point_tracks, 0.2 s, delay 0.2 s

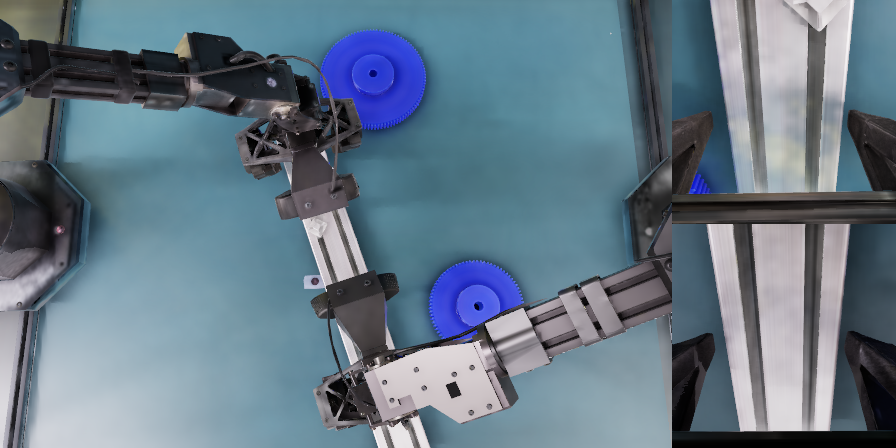R 57 201 727, 2 24 97, 95 -31 5, 72. L -41 -92 801, 5 22 97, -95 31 -2, 73. Camera 787, -3 -23 -97
0: (387.9, 389.0, 0.610)
1: (346.5, 397.3, 0.724)
2: (416.8, 373.5, 0.729)
10: (296.2, 122.3, 0.685)
11: (273.9, 167.0, 0.800)
12: (338.5, 146.4, 0.802)

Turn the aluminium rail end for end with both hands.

0: (388.7, 387.1, 0.620)
1: (348.6, 395.2, 0.735)
2: (419.1, 371.8, 0.738)
10: (294.9, 125.5, 0.692)
11: (271.7, 169.2, 0.807)
12: (336.0, 149.1, 0.810)
